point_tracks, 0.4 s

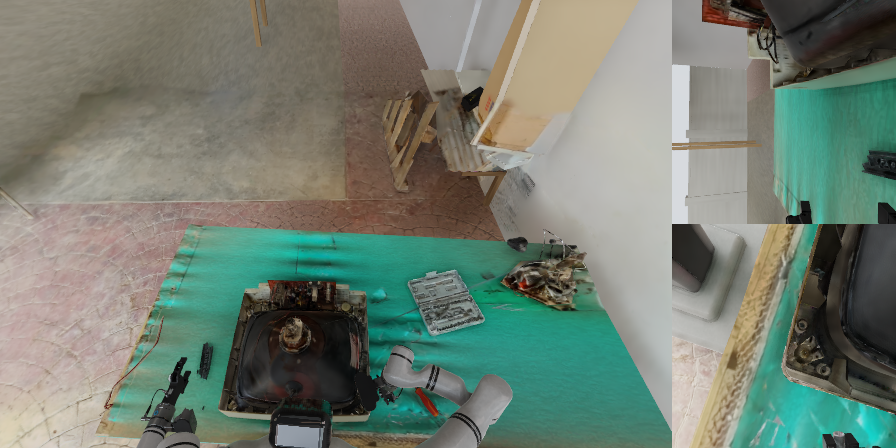R 151 544 1102, -2 62 79, -31 -75 58, 10. L -503 479 1134, 2 -50 87, -3 87 50, 61. Camera 1310, 2 -65 -76
0: (388.2, 383.2, 1.007)
1: (384.7, 397.4, 1.093)
2: (381.0, 387.6, 1.110)
10: (168.8, 402.5, 1.030)
11: (187.2, 376.0, 1.154)
12: (182.5, 360.0, 1.113)

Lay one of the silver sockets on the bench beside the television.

0: (393.4, 389.6, 1.037)
1: (389.6, 402.0, 1.124)
2: (386.2, 396.3, 1.135)
10: (168.8, 402.5, 1.030)
11: (187.3, 376.0, 1.154)
12: (182.5, 359.9, 1.113)
